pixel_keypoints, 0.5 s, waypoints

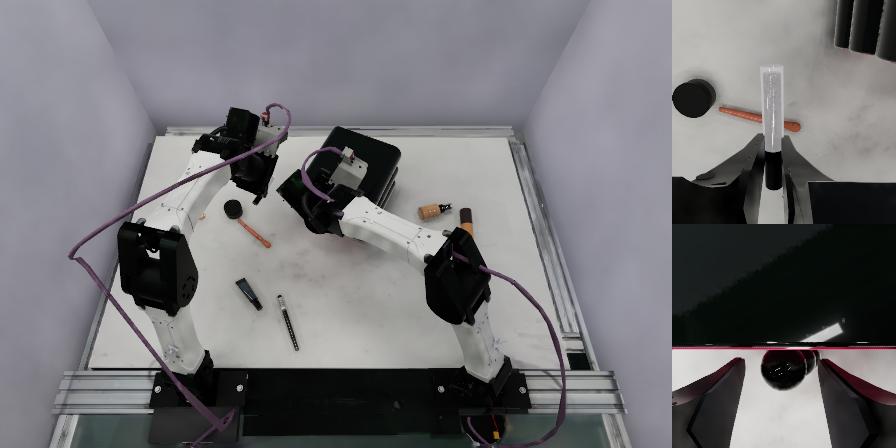R -12 -49 972, 20 -36 91, 87 50 1, 53. L -177 -82 983, 21 7 97, 90 37 -23, 14. Camera 965, 0 -51 -86

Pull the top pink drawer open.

R483496501483460501507480501 L405436500431451502423447498
